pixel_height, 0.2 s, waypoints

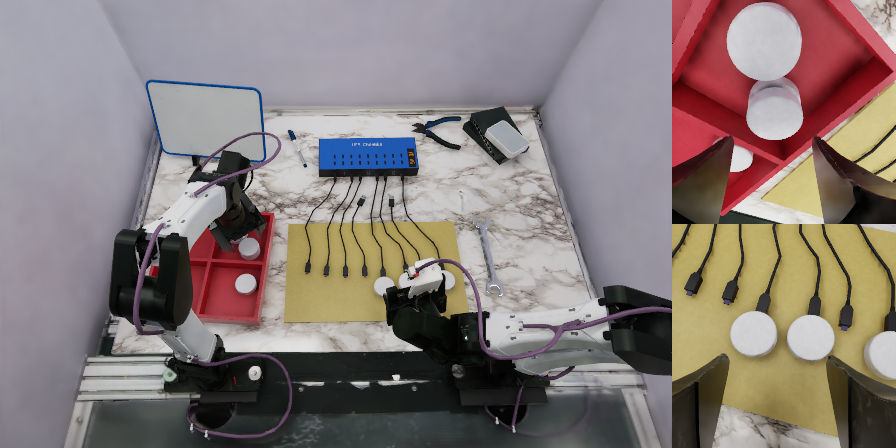R 148 887 324, -24 41 88, 96 -1 27, 78. L -222 887 457, -11 97 21, 81 -3 59, 61. Camera 962, 0 87 49, 100 0 0

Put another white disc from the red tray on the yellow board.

R405292075500500500501 L245238069500500500501
